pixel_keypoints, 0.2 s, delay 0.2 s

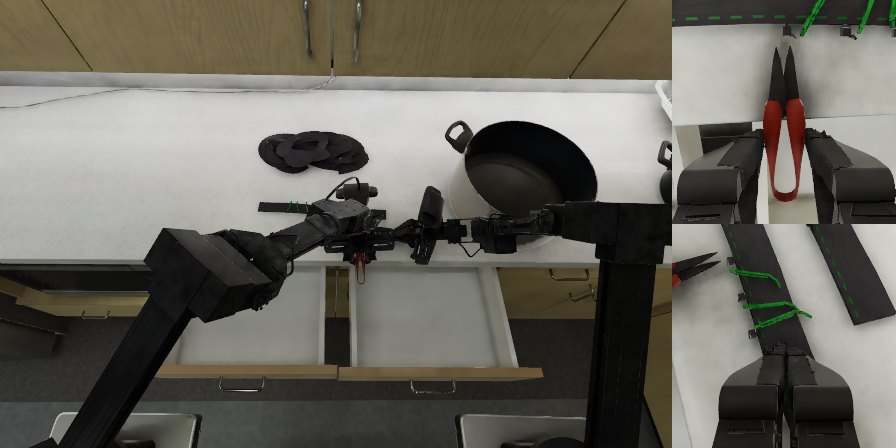R 140 26 835, -74 5 67, 34 -83 44, 0. L 57 86 802, 10 48 87, 99 -6 -9, 23. Camera 766, 1 -46 -89

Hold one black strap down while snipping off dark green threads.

R600516505553525506556515506 L522517486536549488515551490
